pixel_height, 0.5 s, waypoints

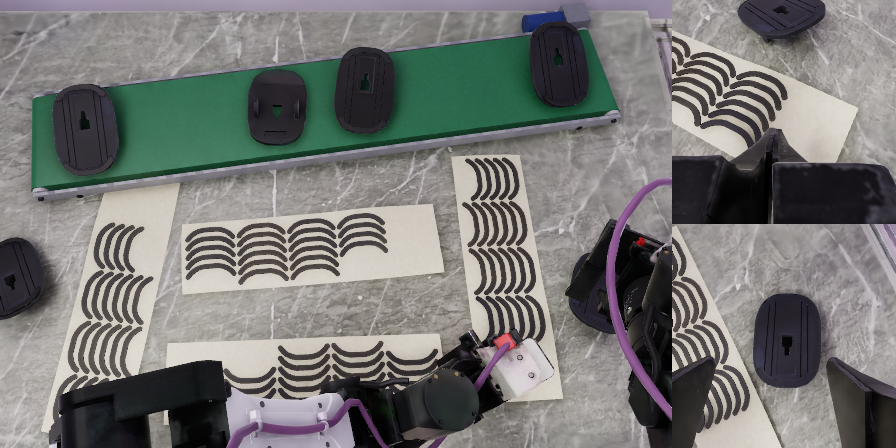R 350 720 243, 31 59 75, 91 4 -40, 85. L 222 795 171, 81 28 51, 51 6 -86, 0. Camera 863, 2 92 39, 100 -2 0

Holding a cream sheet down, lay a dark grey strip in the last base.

R549290107429468510429 L506355067500500500500
